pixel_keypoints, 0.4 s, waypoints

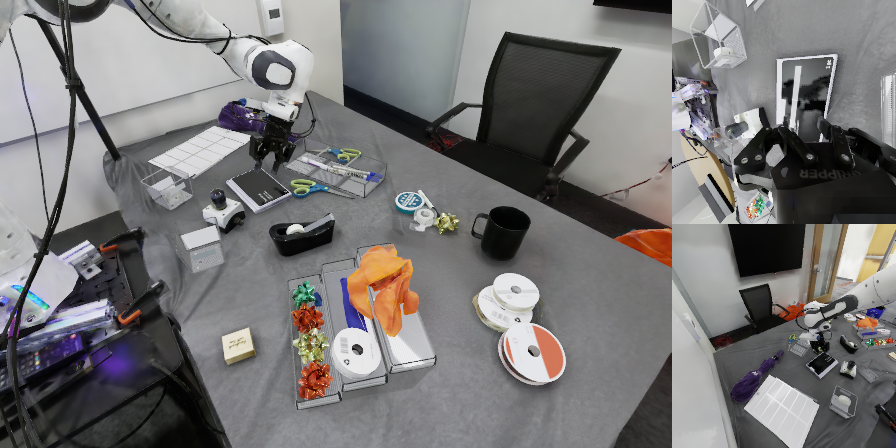R -206 -156 995, -34 85 39, 70 -4 71, 57. Camera 603, -5 -74 -67

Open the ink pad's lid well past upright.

R450369521429425523448428515
